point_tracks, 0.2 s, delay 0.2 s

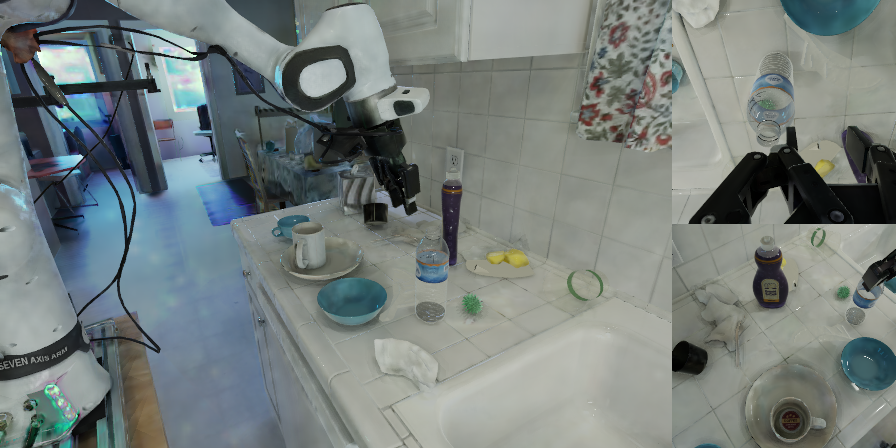R 128 -36 713, 34 84 43, -35 -31 88, 47. Camera 482, -7 -92 -38
0: (385.9, 146.1, 0.662)
1: (413.2, 209.8, 0.683)
2: (395.2, 200.4, 0.743)

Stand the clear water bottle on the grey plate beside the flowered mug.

0: (405.1, 141.4, 0.634)
1: (429.7, 208.8, 0.659)
2: (409.0, 198.5, 0.716)
